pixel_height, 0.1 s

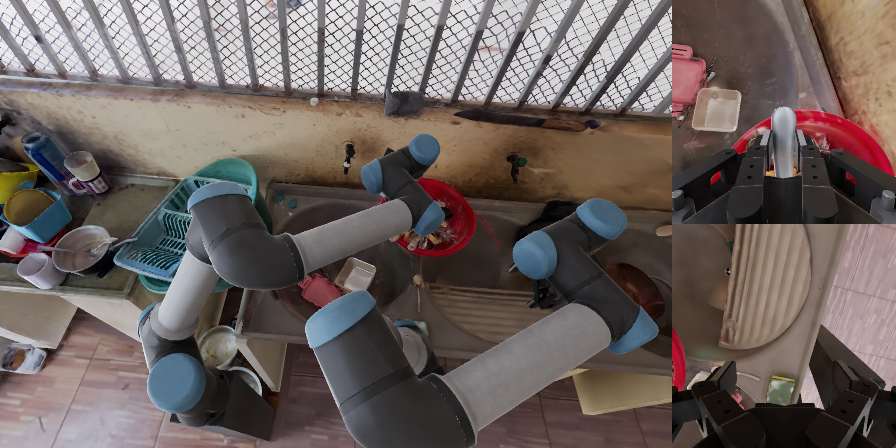R 474 779 348, -3 100 -2, 15 -2 -99, 85. L 193 857 698, -12 95 28, 43 -20 88, 20. Camera 1072, 2 83 56, 100 -2 0

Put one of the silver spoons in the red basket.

R522287294 L402195179495483496480
